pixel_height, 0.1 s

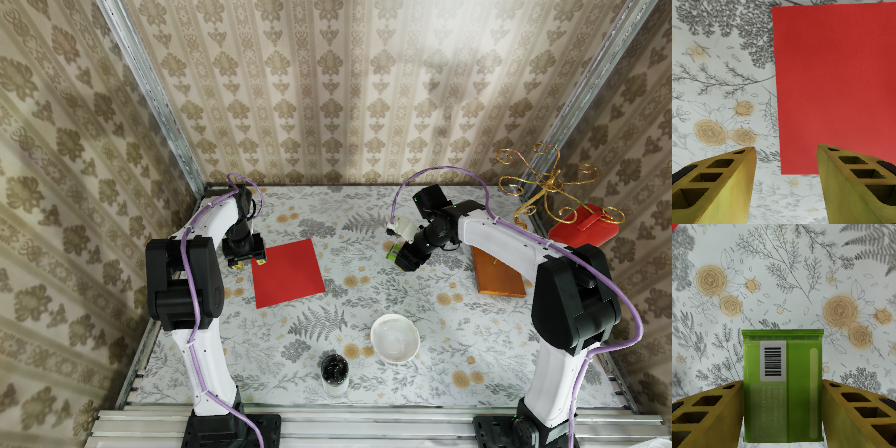R 174 712 464, -35 92 20, 53 2 85, 47. L -245 735 458, 0 100 -1, 96 1 26, 40. Camera 811, -1 78 63, 100 1 0

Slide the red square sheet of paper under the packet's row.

R404256098500500500490 L255273035500500500499
